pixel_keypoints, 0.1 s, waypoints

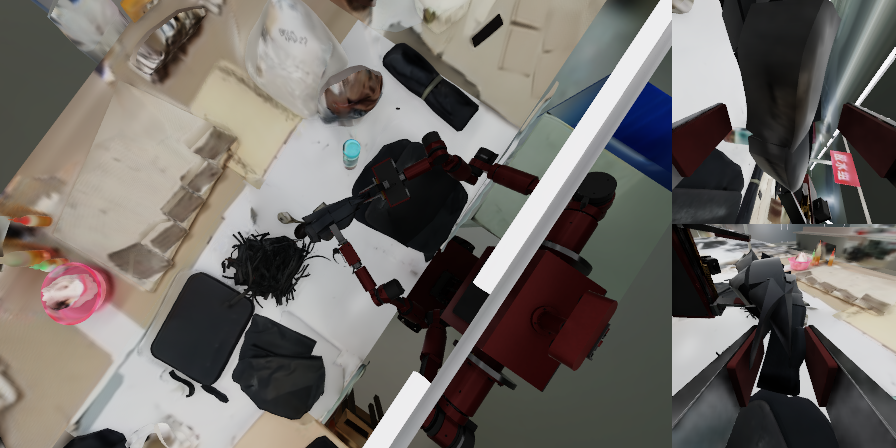R 109 -103 1006, -82 40 41, -43 -90 4, 31. L -2 23 1007, -52 -84 18, -11 -15 -98, 91. Camera 1290, 0 -4 -100

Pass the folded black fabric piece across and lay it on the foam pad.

R558437500530463501528455499 L514545502496502522498506483
